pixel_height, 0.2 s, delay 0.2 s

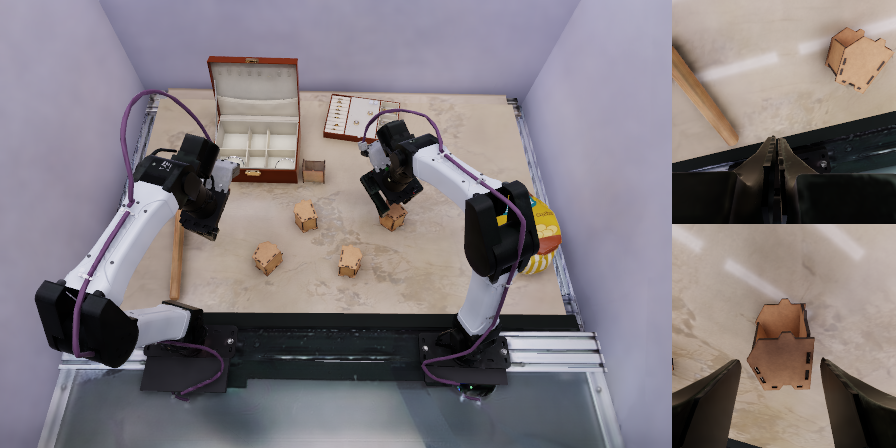R 154 887 522, -14 97 22, 83 -1 56, 64. L -248 800 398, 7 97 23, 96 0 -28, 3. Camera 960, 2 88 47, 100 -2 0

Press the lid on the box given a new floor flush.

R394204088493499497501 L212233161500500500499
